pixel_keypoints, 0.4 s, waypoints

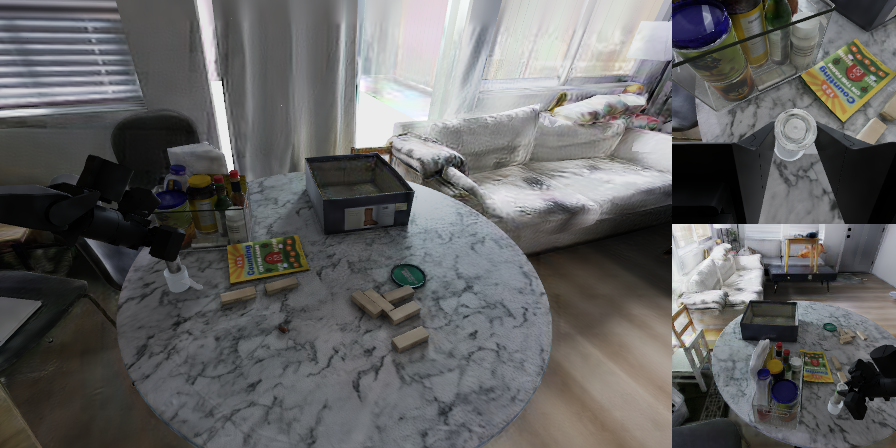R -363 40 697, 22 25 94, 94 22 -28, 30. Camera 561, 3 -83 -56

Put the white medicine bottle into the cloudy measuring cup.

R287521517324535513341542516
